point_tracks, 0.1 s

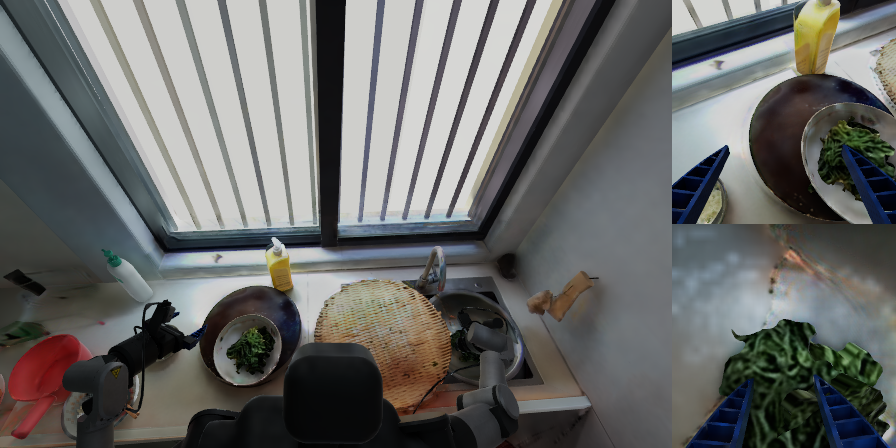R 524 484 1263, 8 36 93, 96 -29 3, 53. L -447 300 947, 31 -15 94, 92 29 -26, 102. Camera 1367, 1 -69 -73
0: (474.6, 342.6, 1.151)
1: (456.3, 345.4, 1.262)
2: (473.2, 340.1, 1.264)
10: (156.1, 342.3, 0.834)
11: (205.9, 329.8, 0.931)
12: (173.8, 315.1, 0.963)

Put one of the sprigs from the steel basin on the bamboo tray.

0: (474.3, 342.3, 1.153)
1: (456.1, 345.0, 1.264)
2: (472.8, 339.8, 1.266)
